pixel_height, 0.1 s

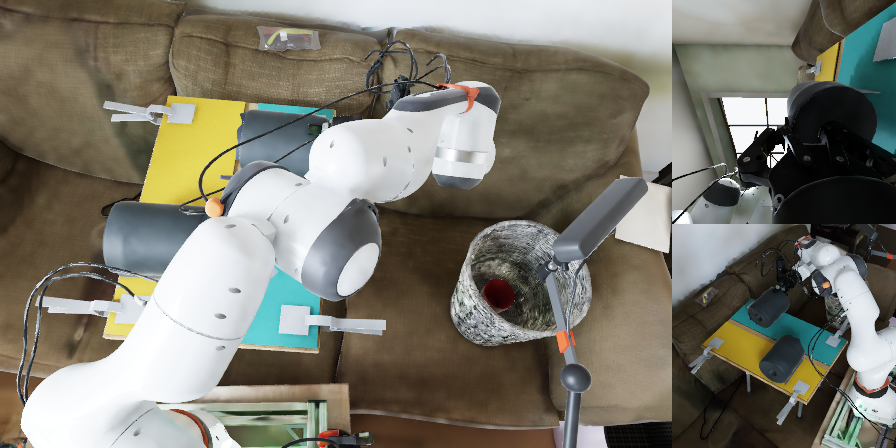R 3 756 547, -100 2 9, 1 100 -1, 46. Camera 1413, 6 90 43, 100 -6 0

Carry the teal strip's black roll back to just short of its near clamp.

R315137660501500502460
